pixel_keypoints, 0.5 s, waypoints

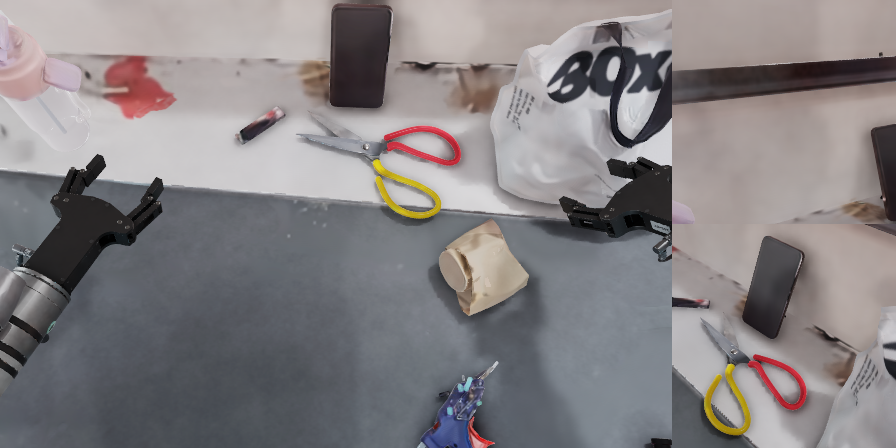R 280 -38 595, -35 -30 89, 79 -60 11, 64. L -227 -46 594, 35 -76 55, 93 37 -7, 64. Camera 707, 3 -38 -92

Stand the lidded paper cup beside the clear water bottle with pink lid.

R815457511711525517731419523 L372614597462512570400464580
